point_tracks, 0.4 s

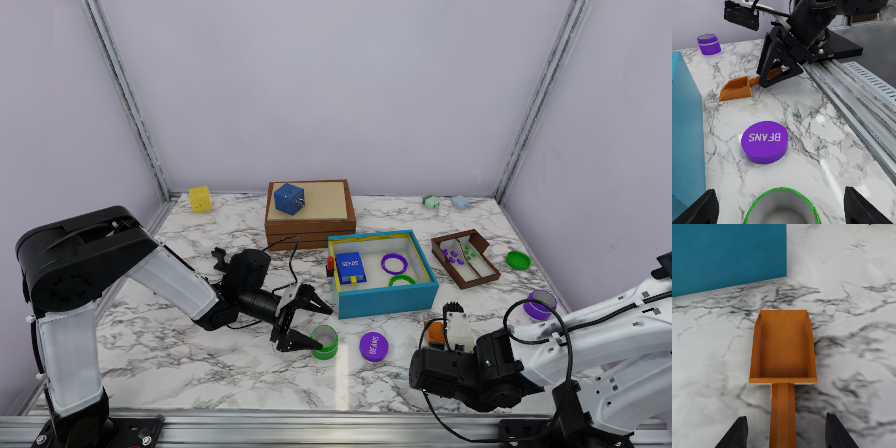R 220 266 663, 2 9 100, 100 7 -3, 43. L -29 208 648, 93 36 1, -24 66 -71, 77. Camera 658, 1 -76 -64
0: (464.7, 374.5, 0.544)
1: (427.4, 351.6, 0.664)
2: (458.2, 354.2, 0.662)
10: (266.0, 306.4, 0.647)
11: (314.9, 349.8, 0.614)
12: (328.0, 307.1, 0.683)

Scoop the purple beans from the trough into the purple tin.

0: (463.8, 374.0, 0.546)
1: (426.8, 352.2, 0.667)
2: (457.8, 354.3, 0.665)
10: (266.0, 306.3, 0.647)
11: (314.8, 349.9, 0.614)
12: (328.0, 307.0, 0.683)
